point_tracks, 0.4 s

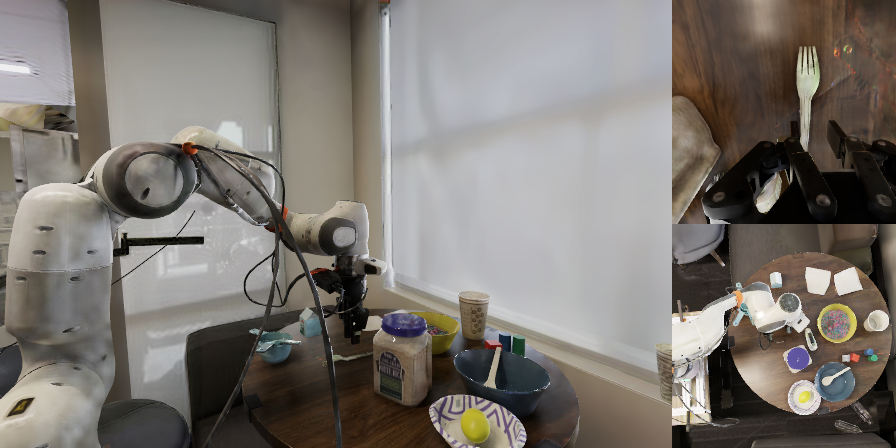R 41 289 843, 2 100 7, -41 -6 91, 35. Camera 409, -2 -100 -7
0: (351.4, 290.4, 0.835)
1: (357.0, 340.3, 0.818)
2: (347.2, 332.4, 0.868)

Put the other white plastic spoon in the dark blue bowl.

0: (352.4, 300.7, 0.836)
1: (358.1, 350.8, 0.819)
2: (348.1, 342.1, 0.870)
